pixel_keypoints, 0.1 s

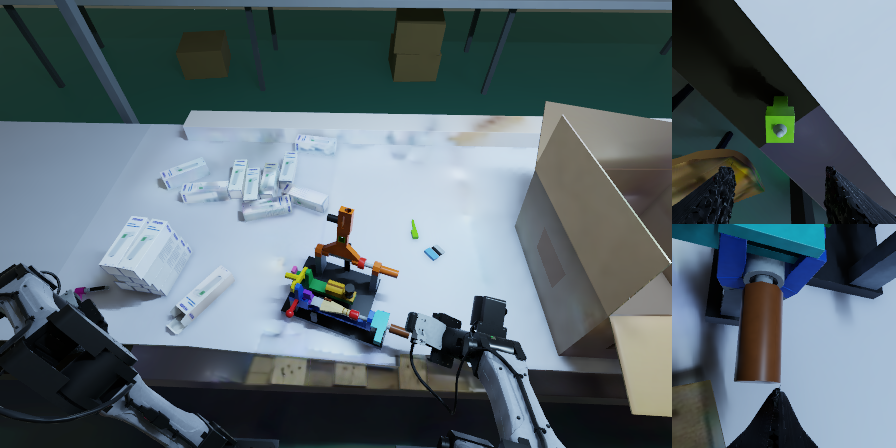R 189 253 799, -53 8 85, 33 -90 28, 0. L -549 262 782, 0 62 78, 68 -57 45, 46. Camera 872, -1 -62 -78

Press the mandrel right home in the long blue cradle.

R623678501578668500581656500 L228640500276654502244690498
